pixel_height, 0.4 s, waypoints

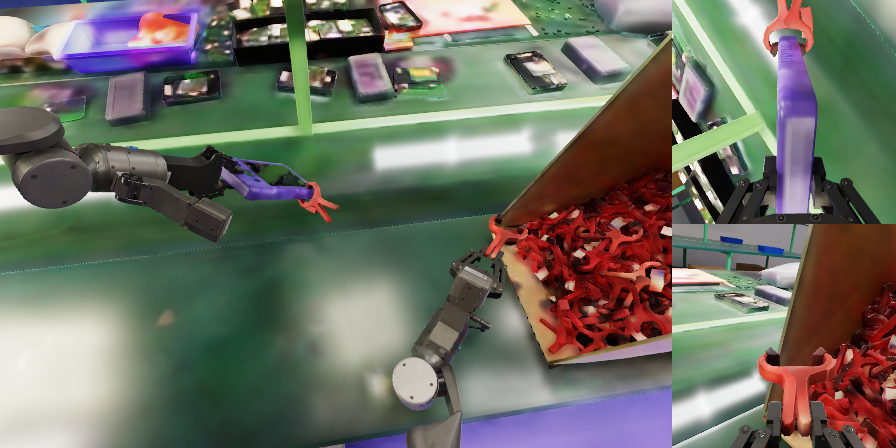R 270 524 256, 61 -5 79, 77 -18 -61, 19. L -175 450 365, 50 70 51, -49 71 -50, 22. Camera 688, 0 86 52, 100 0 0

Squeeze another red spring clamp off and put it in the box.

R561242167511553514481 L234177239499500500478
